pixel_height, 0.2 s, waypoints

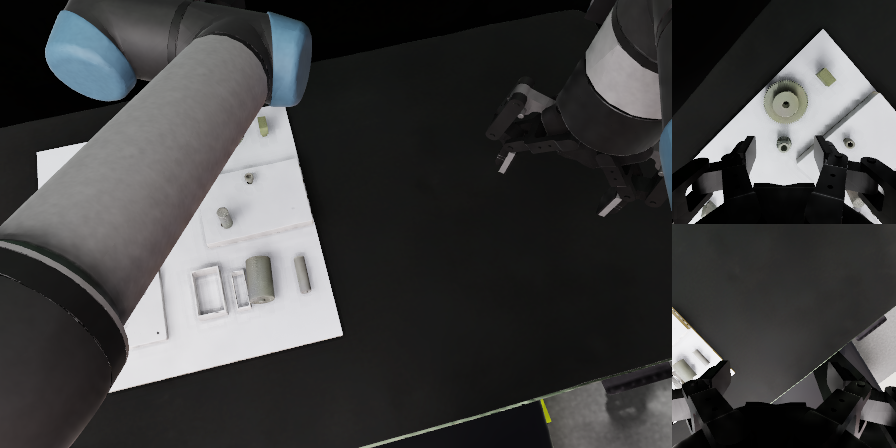R 198 453 245, -1 100 1, 89 2 -45, 85. L -184 646 470, 0 100 0, 87 1 -50, 52. Camera 760, 0 91 41, 100 0 0

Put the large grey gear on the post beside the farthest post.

R555183306 L213110069500502500501
